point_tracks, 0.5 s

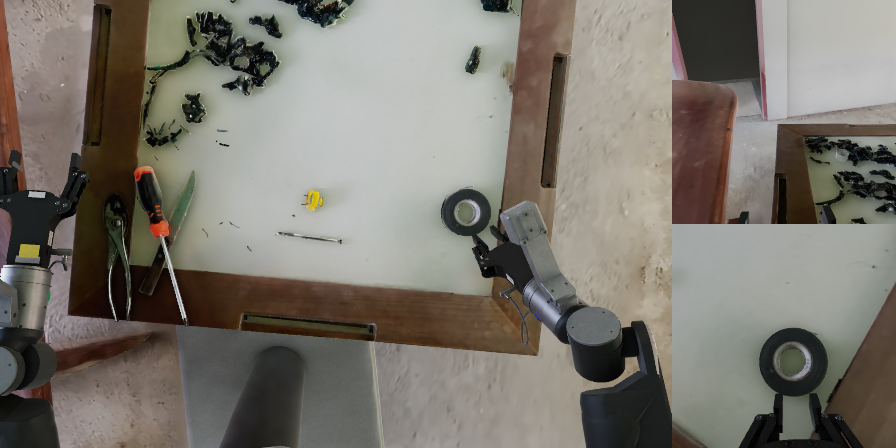R 237 22 922, -29 -47 83, 90 -42 8, 24. L -378 -80 764, 5 -97 23, 100 6 4, 70. Camera 965, 3 2 -100
0: (531.5, 279.8, 0.821)
1: (475.4, 243.9, 0.920)
2: (499.9, 232.0, 0.923)
10: (29.6, 253.6, 0.737)
11: (80.2, 164.7, 0.766)
12: (9.5, 160.5, 0.763)

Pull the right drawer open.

0: (558.6, 241.0, 0.816)
1: (509.8, 204.8, 0.919)
2: (537.3, 200.5, 0.922)
